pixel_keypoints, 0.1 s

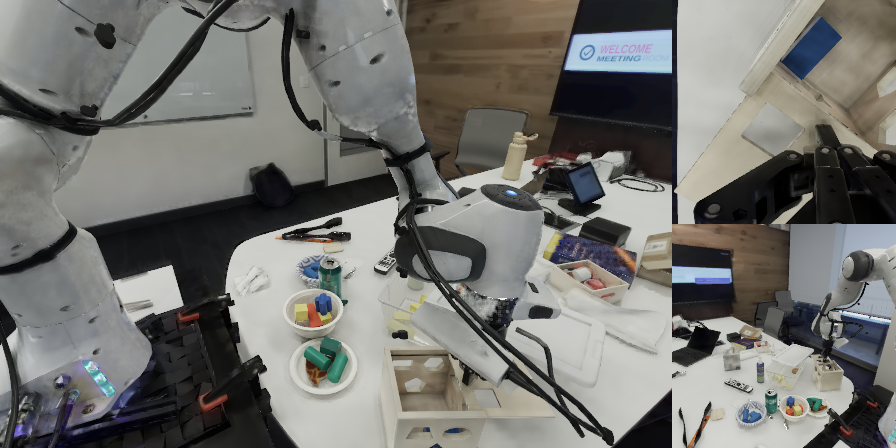R 229 264 562, 5 87 48, -62 -35 70, 0. Camera 636, 0 -89 -46

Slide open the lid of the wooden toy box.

R639665522632748512620732518
